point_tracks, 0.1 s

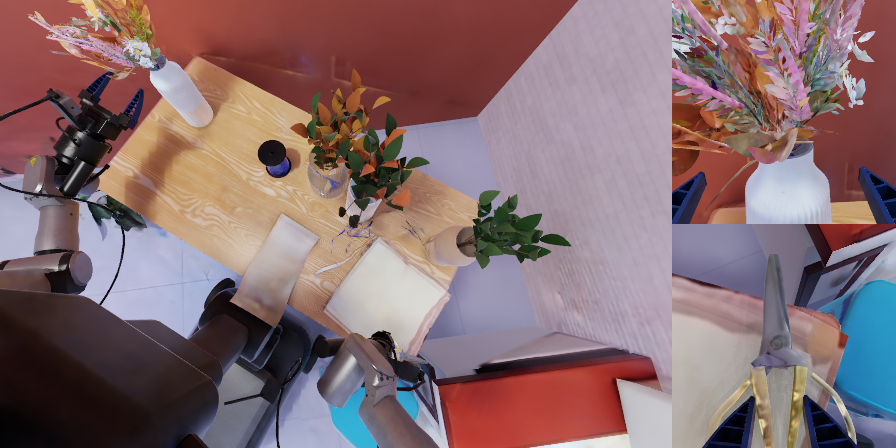R 152 366 746, 48 32 82, -27 94 -21, 29. L -543 -356 679, 52 -85 5, 85 51 -11, 95. Camera 850, 0 -20 -98
0: (374.6, 357.2, 0.648)
1: (391.8, 344.3, 0.752)
2: (387.9, 362.5, 0.741)
10: (98.8, 124.5, 0.673)
11: (142.6, 96.1, 0.673)
12: (108.2, 75.6, 0.685)

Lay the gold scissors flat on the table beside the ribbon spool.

0: (365.8, 348.2, 0.622)
1: (383.8, 338.5, 0.724)
2: (383.0, 346.2, 0.720)
10: (98.6, 124.4, 0.672)
11: (142.6, 96.1, 0.673)
12: (108.1, 75.5, 0.685)
